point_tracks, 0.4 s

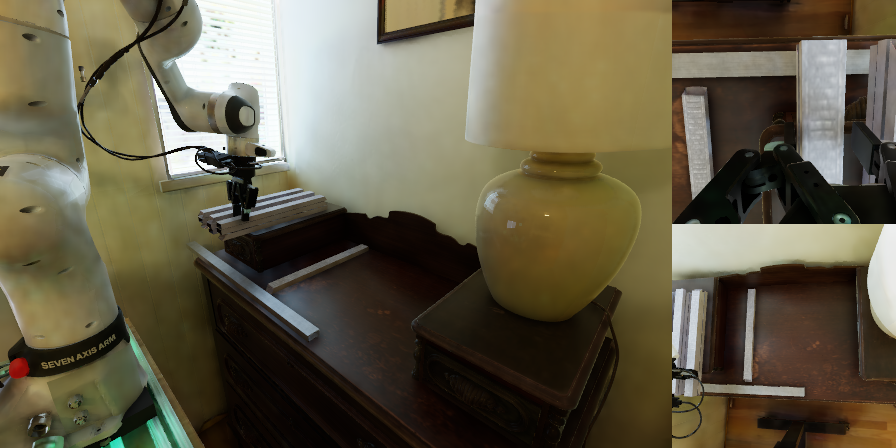R -270 -24 937, -9 96 25, -68 -25 69, 47. Camera 463, -1 -94 -35
0: (242.0, 173.4, 0.907)
1: (246.9, 218.5, 0.914)
2: (235.5, 213.0, 0.961)

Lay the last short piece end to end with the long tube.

0: (243.5, 165.9, 0.893)
1: (248.3, 211.7, 0.900)
2: (236.9, 206.7, 0.946)
